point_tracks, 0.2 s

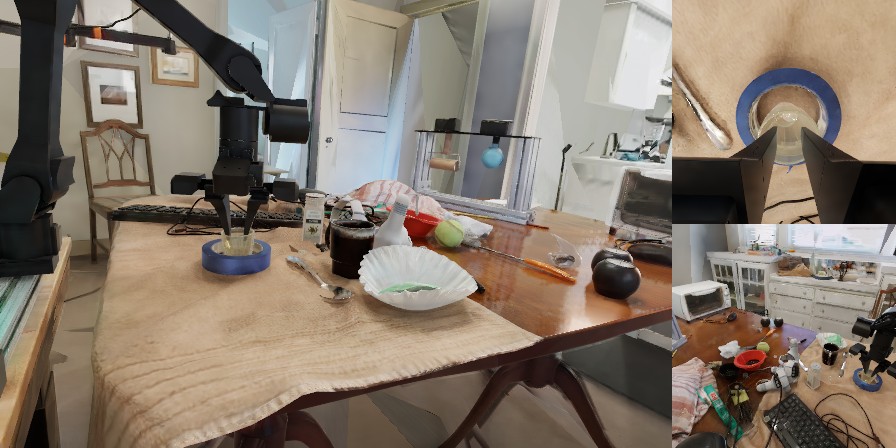R -157 14 640, -7 97 22, -99 -5 -11, 21. Camera 241, 8 -97 -23
0: (238.8, 156.3, 0.614)
1: (250.6, 233.3, 0.643)
2: (224.0, 232.1, 0.638)

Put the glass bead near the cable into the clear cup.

0: (239.4, 149.7, 0.613)
1: (251.1, 227.2, 0.641)
2: (224.6, 225.9, 0.636)
